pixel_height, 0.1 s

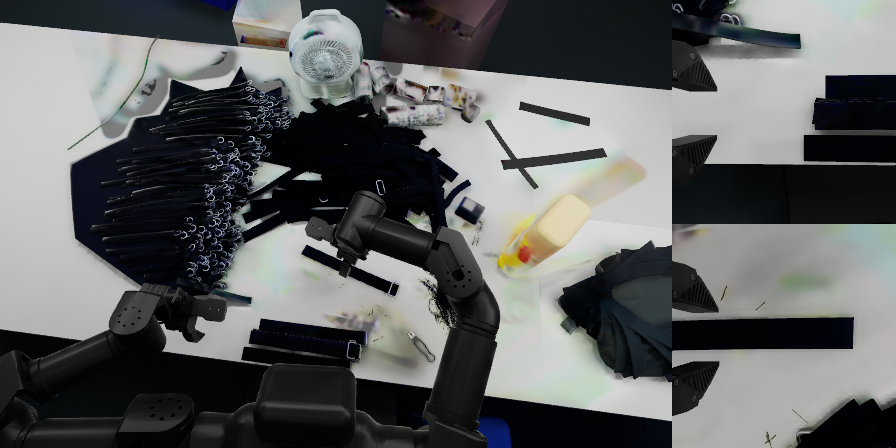R 48 1202 380, 0 100 0, 43 0 90, 48. L -354 1156 194, 1 100 0, -14 0 -99, 42. Camera 1267, 1 92 39, 100 -1 0

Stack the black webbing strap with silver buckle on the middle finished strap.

R350268027499500500501 L201325111500500500499
